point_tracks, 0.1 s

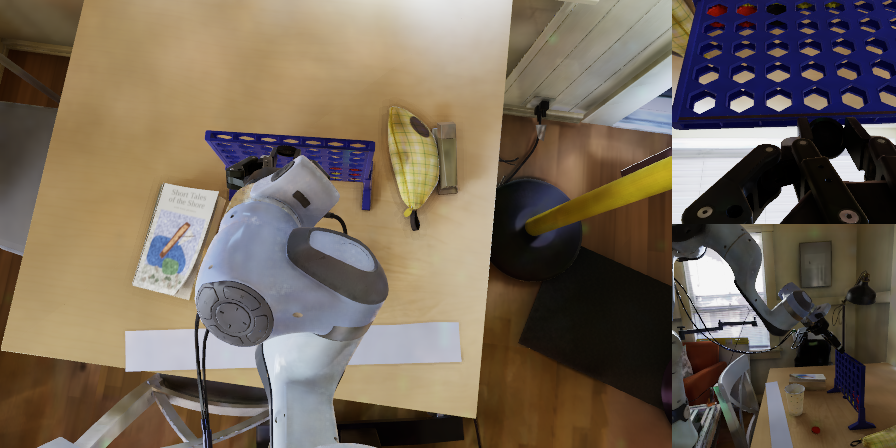R -72 -96 719, 4 -51 86, -100 -8 0, 30. Camera 968, 0 -16 -99
0: (273.3, 195.8, 0.616)
1: (303.2, 158.9, 0.719)
2: (268.7, 156.2, 0.719)

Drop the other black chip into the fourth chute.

0: (273.5, 180.0, 0.620)
1: (293.7, 142.0, 0.721)
2: (279.6, 141.1, 0.722)
